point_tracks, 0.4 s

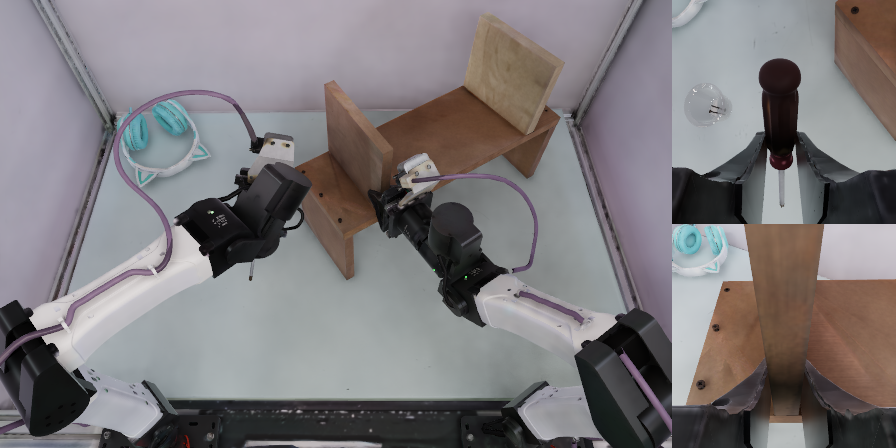R 73 -55 891, -52 -70 49, 85 -46 26, 19. L -125 -25 866, -9 -40 91, 98 13 15, 22. Camera 949, -2 -54 -84
0: (421.3, 242.1, 0.832)
1: (369.2, 196.7, 0.886)
2: (388.3, 186.6, 0.896)
10: (256.9, 239.9, 0.756)
11: (273.0, 210.8, 0.869)
12: (247.8, 207.3, 0.862)

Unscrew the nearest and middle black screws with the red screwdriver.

0: (421.3, 242.1, 0.832)
1: (374.0, 194.2, 0.888)
2: (383.7, 189.0, 0.893)
10: (250.3, 245.5, 0.799)
11: (261.8, 235.4, 0.919)
12: (250.4, 233.7, 0.917)
